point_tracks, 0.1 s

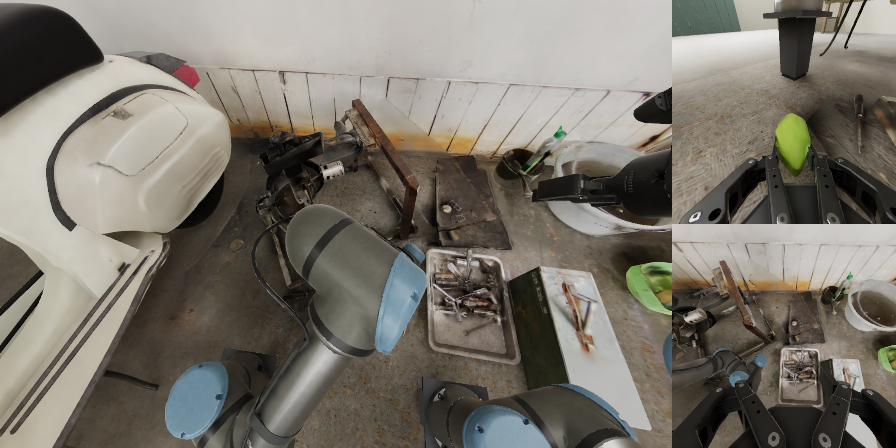R 381 -43 388, 10 1 100, 99 9 -10, 87. L 75 324 850, -61 74 27, -62 -67 42, 42. Camera 953, -5 -50 -86
0: (654.3, 185.8, 0.268)
1: (529.0, 195.9, 0.393)
2: (598.5, 201.2, 0.382)
10: (378.0, 290.6, 0.818)
11: (350.9, 305.3, 0.863)
12: (361.9, 319.2, 0.837)

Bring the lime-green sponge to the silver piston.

10: (378.5, 289.4, 0.803)
11: (354.4, 308.9, 0.840)
12: (358.4, 313.9, 0.831)
